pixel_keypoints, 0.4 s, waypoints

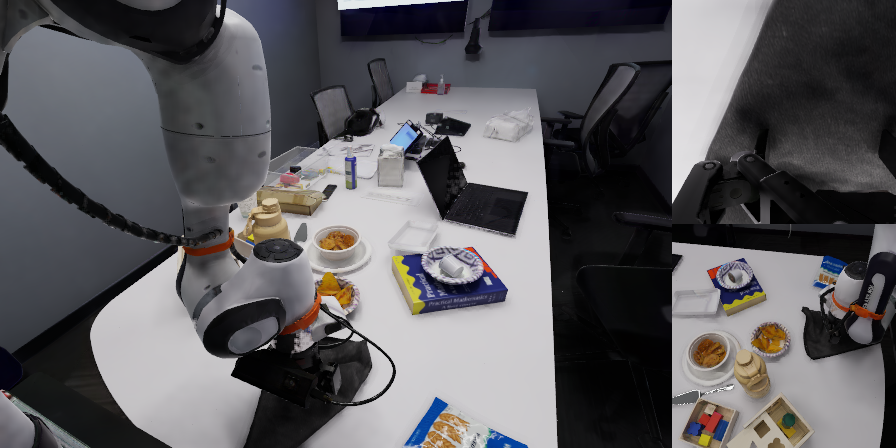R -57 325 645, 7 85 52, -90 -17 40, 80. Camera 620, -6 -85 -52

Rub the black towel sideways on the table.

R439680537468753535429728528
